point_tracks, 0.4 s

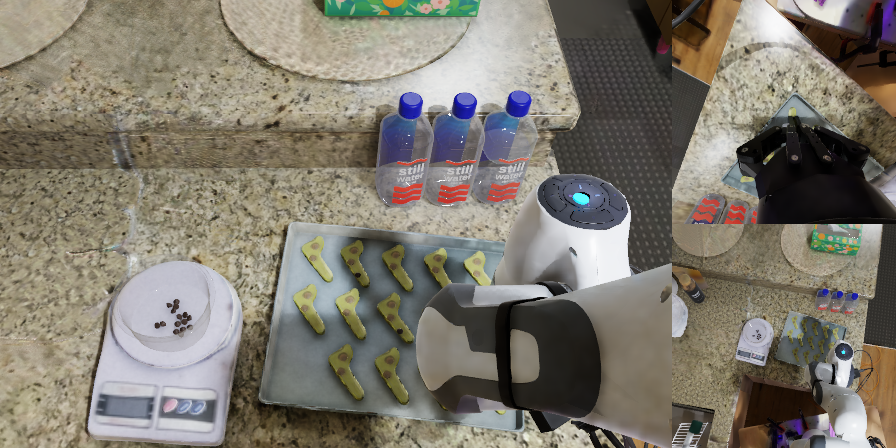R 182 189 846, -2 60 80, -85 41 -32, 6. Camera 812, 2 -60 -80
0: (516.9, 338.7, 0.750)
1: (503.6, 383.8, 0.850)
2: (486.0, 394.5, 0.842)

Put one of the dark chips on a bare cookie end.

0: (516.2, 338.2, 0.752)
1: (501.7, 383.4, 0.851)
2: (486.3, 392.8, 0.844)
